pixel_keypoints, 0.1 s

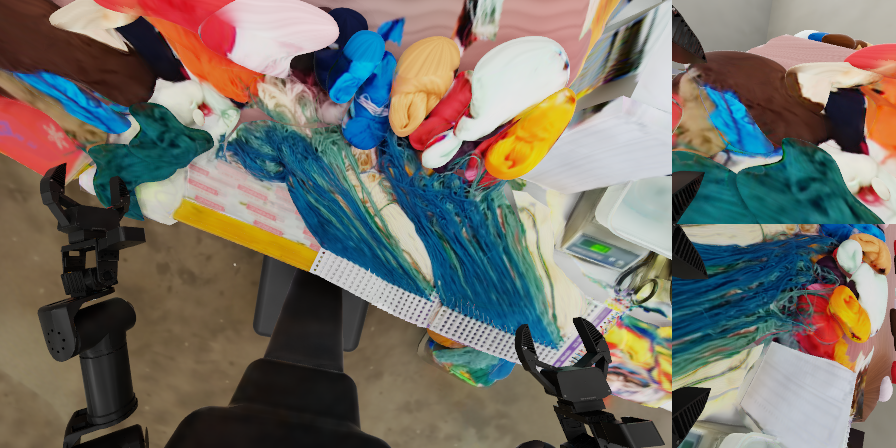R 410 174 567, -12 -92 37, 99 -16 -6, 94. L -509 -122 604, -14 -98 15, 31 10 94, 94. Camera 745, -1 24 -97

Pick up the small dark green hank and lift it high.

L288496547311422529263402526
